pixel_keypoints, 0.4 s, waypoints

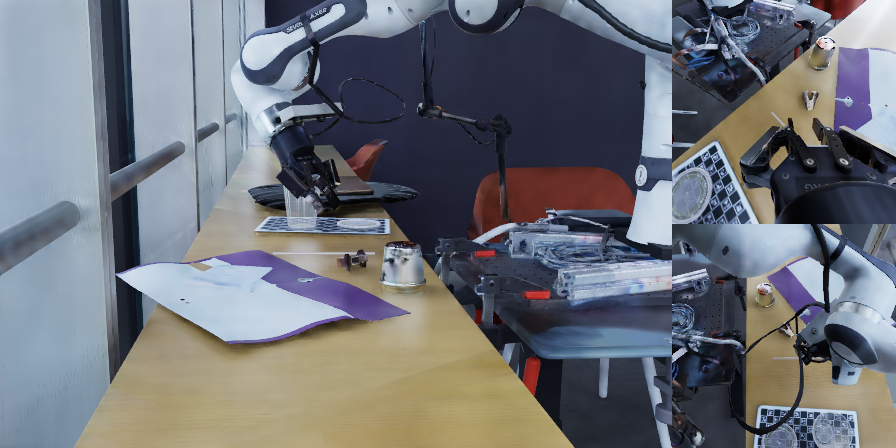R -16 -36 1368, 49 82 -28, -68 17 -72, 40. Camera 323, 0 -98 -19

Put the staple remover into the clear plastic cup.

R469435478515497460489504459
